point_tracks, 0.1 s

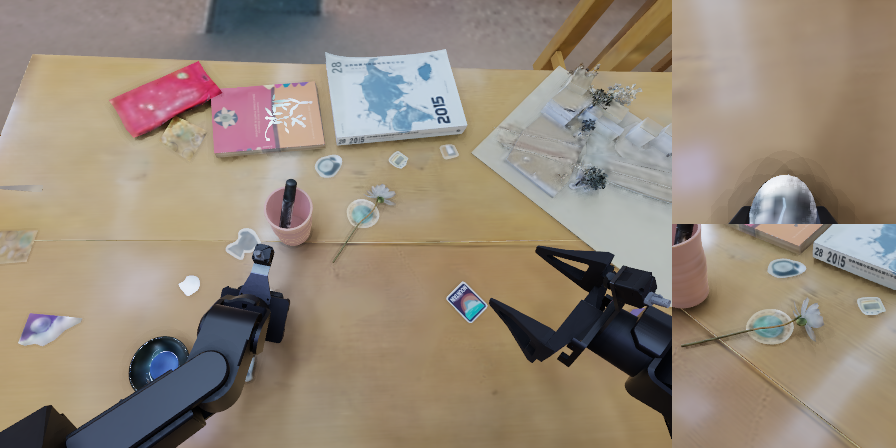R 237 70 430, -63 -48 61, 74 -62 27, 98. L -121 135 590, 4 1 100, 98 19 -4, 22. Camera 617, 3 -35 -94
0: (632.8, 345.5, 0.357)
1: (494.4, 311.3, 0.414)
2: (549.2, 249.3, 0.446)
10: (245.2, 320.9, 0.470)
11: (278.4, 304.3, 0.589)
12: (254.9, 299.4, 0.591)

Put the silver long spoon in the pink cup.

0: (632.4, 345.7, 0.357)
1: (493.6, 312.0, 0.414)
2: (549.4, 249.0, 0.446)
10: (240.6, 318.3, 0.448)
11: (272.6, 301.3, 0.567)
12: (253.1, 297.4, 0.568)
